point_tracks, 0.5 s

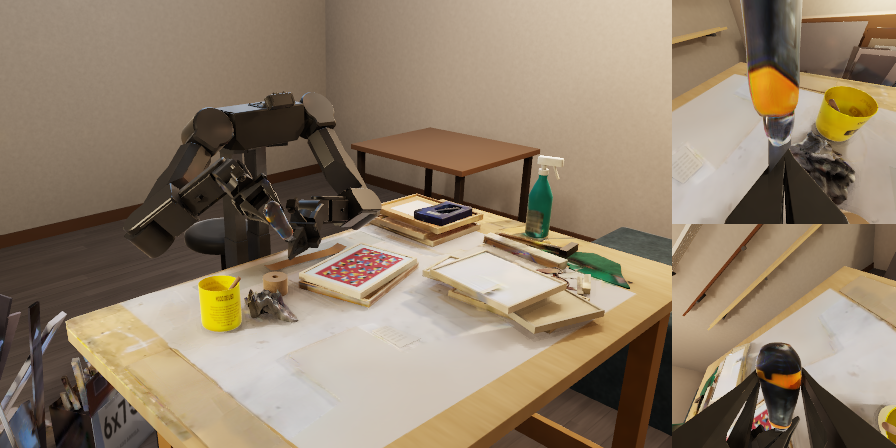R -148 -25 1554, 66 57 -48, -72 68 -18, 44. L -116 79 1665, -27 68 -68, -94 -3 35, 0. Camera 806, 0 -94 -34
0: (243.4, 186.1, 1.611)
1: (283.3, 204.6, 1.559)
2: (263.6, 222.8, 1.548)
10: (305.0, 223.1, 1.746)
11: (287.0, 255.1, 1.668)
12: (294.2, 255.4, 1.661)

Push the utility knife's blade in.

0: (243.4, 186.0, 1.612)
1: (276.6, 210.6, 1.556)
2: (270.5, 216.3, 1.552)
10: (304.8, 220.5, 1.741)
11: (286.4, 251.7, 1.661)
12: (293.7, 252.1, 1.654)
